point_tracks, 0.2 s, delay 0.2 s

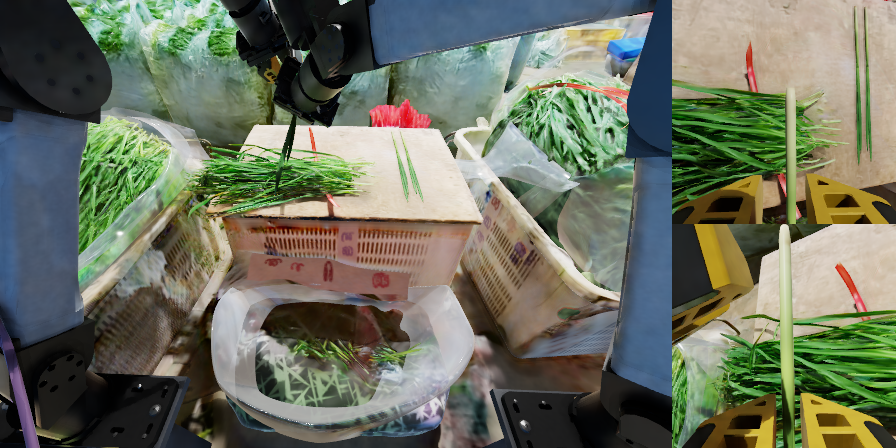R -71 -212 501, -35 -12 93, 86 36 37, 8. L -88 -279 513, 33 30 90, 94 -22 -27, 17. Camera 404, 0 -72 -69
0: (315.5, 84.4, 0.389)
1: (289.7, 103.4, 0.495)
2: (303.6, 111.3, 0.506)
10: (249.9, 10.8, 0.405)
11: (297.9, 71.0, 0.508)
12: (280.1, 78.3, 0.518)

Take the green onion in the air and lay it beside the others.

0: (331.3, 85.4, 0.395)
1: (303.2, 104.9, 0.502)
2: (315.6, 112.0, 0.511)
10: (194.5, -8.1, 0.370)
11: (258.3, 61.9, 0.472)
12: (239.8, 69.7, 0.482)
